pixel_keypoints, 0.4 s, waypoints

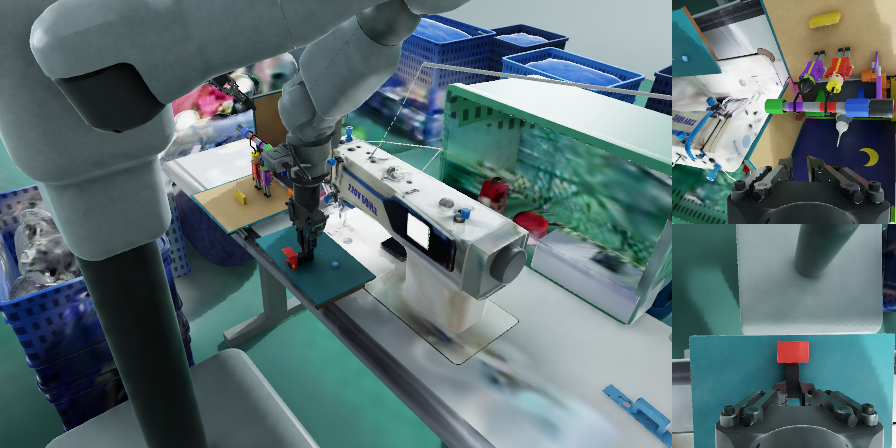R -57 58 991, -4 81 58, -59 -49 64, 14. L -196 -273 1173, 72 57 39, -30 -26 92, 18. Camera 711, 0 -82 -58

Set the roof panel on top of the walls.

R440342434442431453437423444 L351259463396316438395312440
